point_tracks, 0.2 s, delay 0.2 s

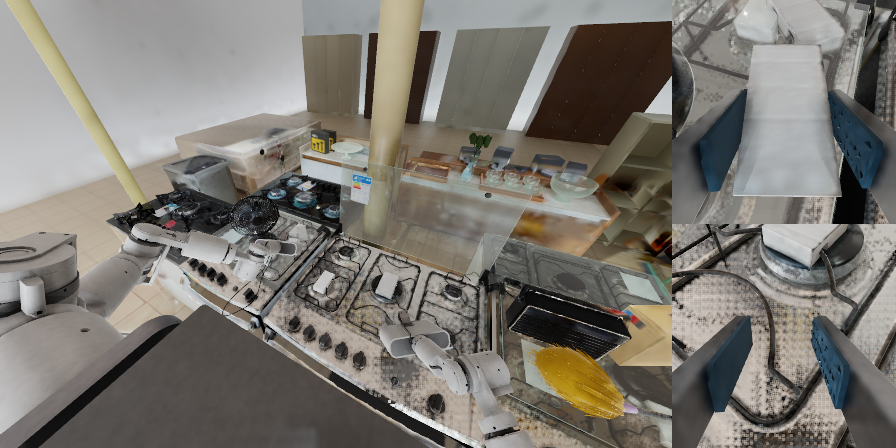R 193 318 754, -12 7 99, 99 -10 12, 38. L -204 97 1021, 12 6 99, 99 10 -13, 46. Base. Head 28 38. Camera 770, 0 -80 -60
0: (410.0, 334.5, 0.636)
1: (385.8, 320.7, 0.751)
2: (402.3, 318.1, 0.758)
10: (281.1, 246.7, 0.902)
11: (297.8, 246.4, 1.017)
12: (283.8, 244.8, 1.025)
base: (0.000, 0.000, 0.000)
head: (0.487, 0.660)

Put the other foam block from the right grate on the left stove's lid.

0: (405.3, 334.1, 0.654)
1: (383.9, 320.1, 0.770)
2: (396.5, 318.2, 0.776)
10: (281.7, 248.4, 0.908)
11: (300.1, 248.4, 1.021)
12: (282.9, 246.5, 1.032)
base: (0.000, 0.000, -0.001)
head: (0.486, 0.660)
